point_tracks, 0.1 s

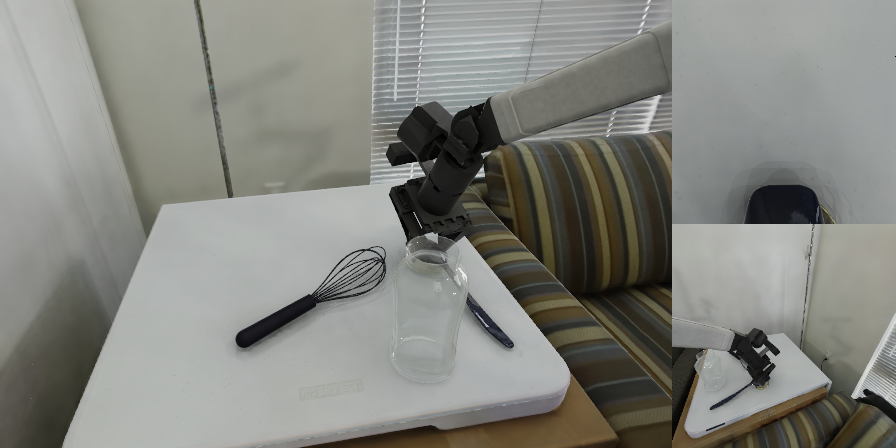R 153 47 702, -16 53 83, 93 -21 31, 50. Camera 431, -3 -86 -51
0: (456.9, 212.8, 0.602)
1: (409.7, 257.4, 0.692)
2: (446.2, 247.7, 0.713)

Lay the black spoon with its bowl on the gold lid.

0: (456.8, 213.8, 0.602)
1: (411.9, 258.6, 0.692)
2: (444.8, 249.6, 0.711)
